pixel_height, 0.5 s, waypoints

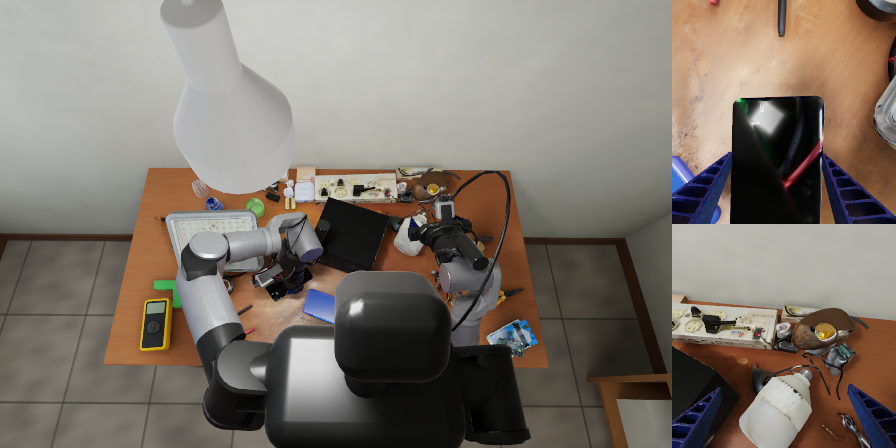R 272 998 454, -12 56 82, 99 -1 16, 103. L -167 1191 310, -34 91 -23, -56 0 83, 74. Camera 1233, 0 92 40, 100 0 0

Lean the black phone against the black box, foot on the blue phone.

L307294072543471466459
